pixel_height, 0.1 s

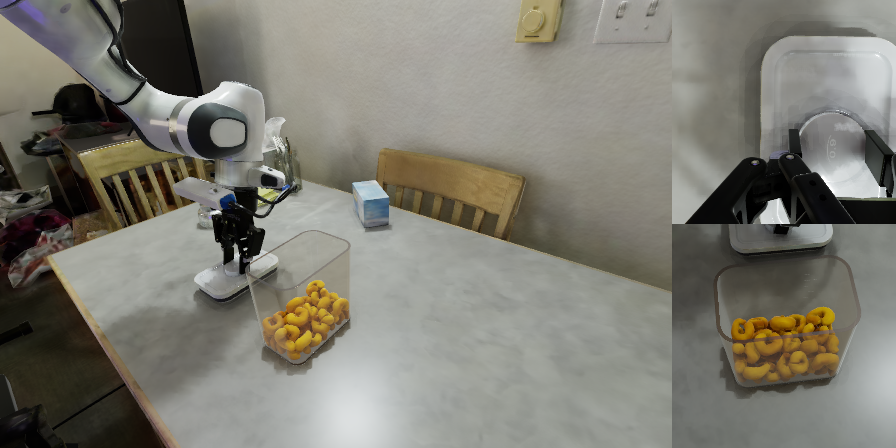R -229 407 620, -16 97 -19, -78 -1 63, 49. Camera 451, -3 46 89, 100 6 0

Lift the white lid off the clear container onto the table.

R236265043499500500490
